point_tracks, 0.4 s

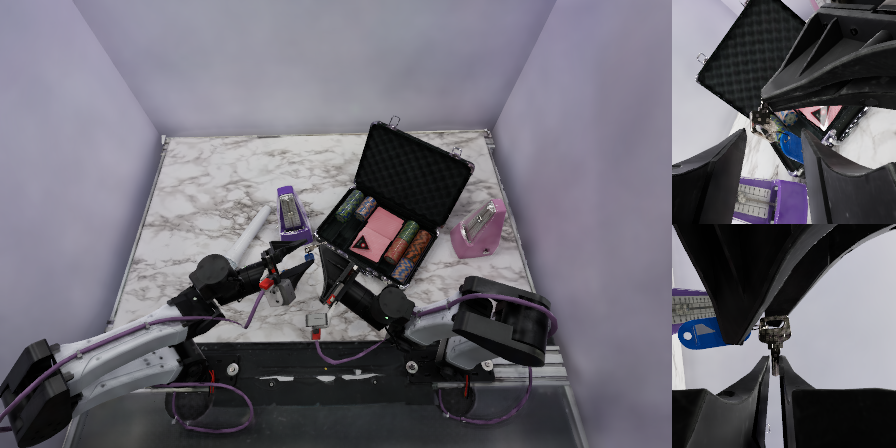R -30 59 753, -80 -59 10, 12 -32 -94, 7. L -65 64 755, 92 -34 19, 29 93 23, 44. Camera 905, -2 -50 -86
0: (367.4, 284.9, 0.741)
1: (321.7, 252.9, 0.766)
2: (322.7, 249.9, 0.740)
10: (252.2, 273.6, 0.732)
11: (310.5, 266.7, 0.762)
12: (301.4, 240.0, 0.747)

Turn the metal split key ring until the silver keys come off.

0: (367.2, 285.1, 0.742)
1: (321.6, 252.8, 0.764)
2: (322.3, 250.5, 0.745)
10: (251.1, 275.4, 0.734)
11: (308.8, 267.4, 0.768)
12: (299.8, 241.4, 0.750)
